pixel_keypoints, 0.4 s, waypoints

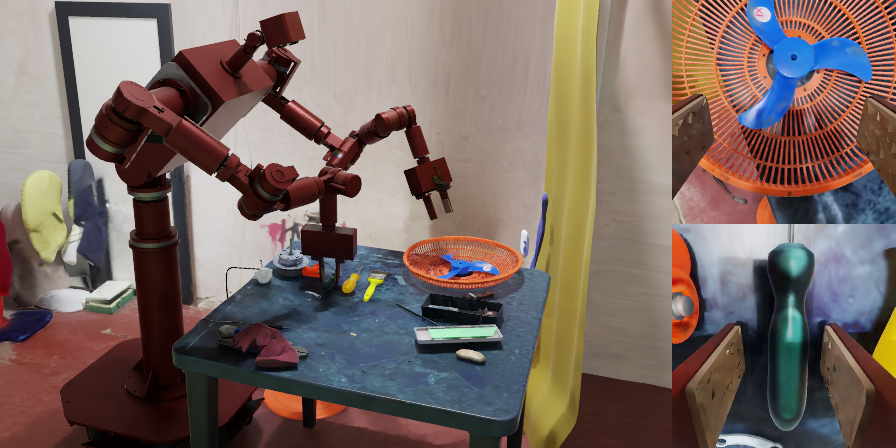R -16 141 1968, 2 91 41, 96 10 -26, 34. L 291 -35 2031, 33 94 3, -67 25 -70, 66. Camera 830, 0 -94 -34

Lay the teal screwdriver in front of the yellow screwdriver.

R489495474478555475502559474 L590421500596487502611477499
